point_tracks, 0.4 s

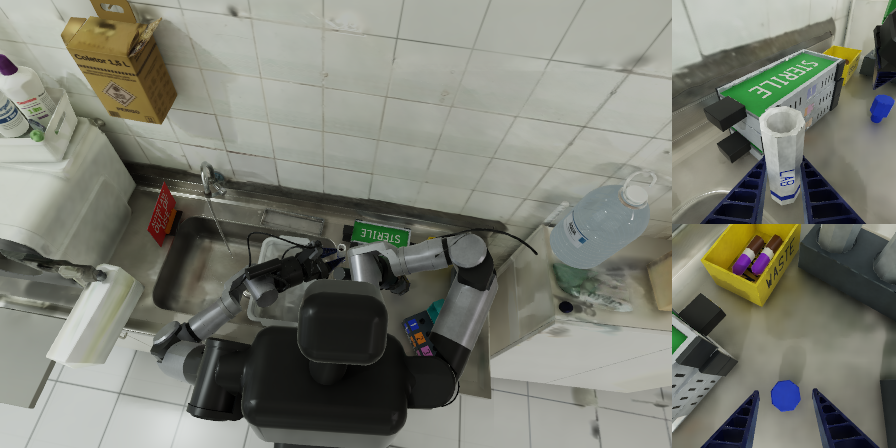R 212 165 1241, 56 12 82, 44 80 -42, 45. L 14 95 1264, 85 -28 45, 48 78 -41, 28. Camera 1239, 1 -47 -88
0: (387.3, 276.6, 1.142)
1: (399.4, 268.4, 1.254)
2: (410.2, 286.4, 1.227)
10: (307.0, 267.0, 1.210)
11: (344.2, 260.5, 1.254)
12: (336.8, 248.2, 1.274)

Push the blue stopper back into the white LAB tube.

0: (386.7, 277.3, 1.148)
1: (399.0, 269.0, 1.260)
2: (409.7, 287.0, 1.233)
10: (306.9, 267.0, 1.210)
11: (343.0, 258.7, 1.257)
12: (337.8, 249.9, 1.271)
